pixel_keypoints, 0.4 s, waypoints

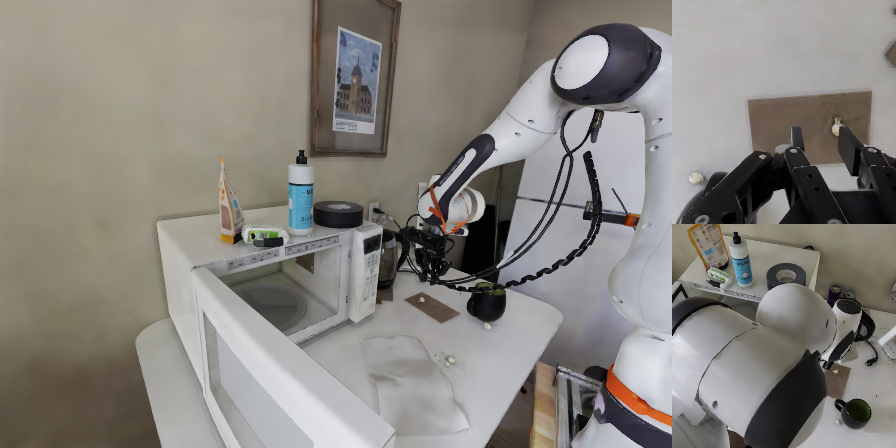R 307 183 920, -5 96 27, -49 -26 83, 35. Camera 544, 4 -96 -28

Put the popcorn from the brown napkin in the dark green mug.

R592540565592592568584583557
